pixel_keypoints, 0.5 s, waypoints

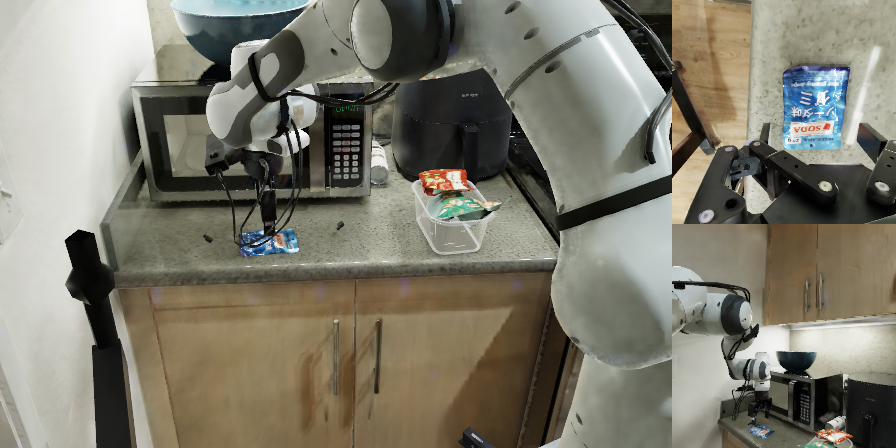R -132 -2 1170, 0 86 51, -17 -51 84, 88. Camera 651, 0 -86 -51

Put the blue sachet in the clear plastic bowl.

R429439523434540525430500519
